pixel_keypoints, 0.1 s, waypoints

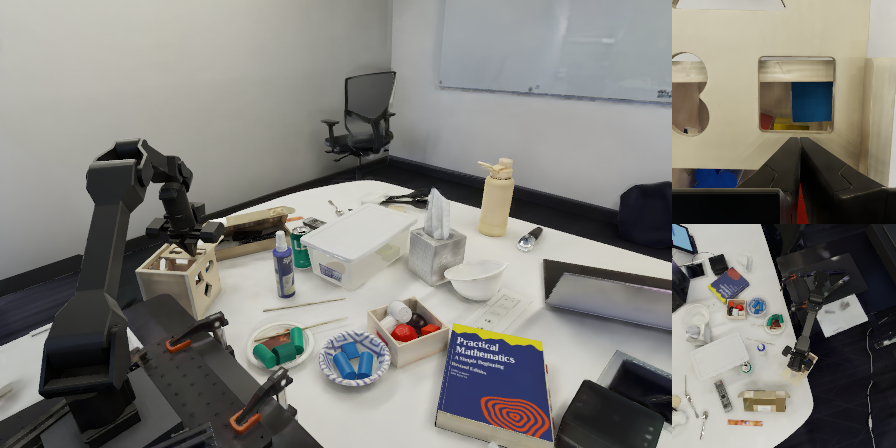R -372 74 1016, 4 81 59, 99 6 -15, 0. Camera 644, -3 -90 -44

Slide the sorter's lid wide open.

R351479529358534528368535527
